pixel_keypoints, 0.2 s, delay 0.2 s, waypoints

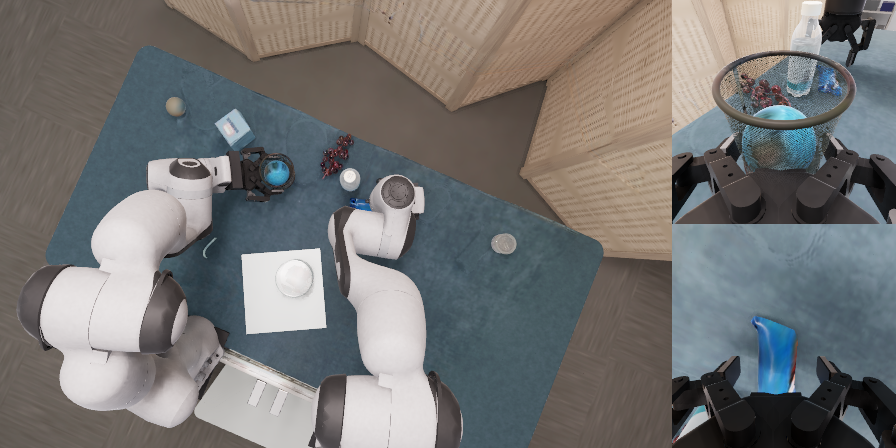R 124 -46 1162, -1 5 100, 2 100 -5, 81. L -157 -136 1130, 86 -8 51, 12 99 -4, 83. Camera 1200, 1 -5 -100

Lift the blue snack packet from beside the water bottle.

R548470526542452523543499524 L401428500444443500442410499
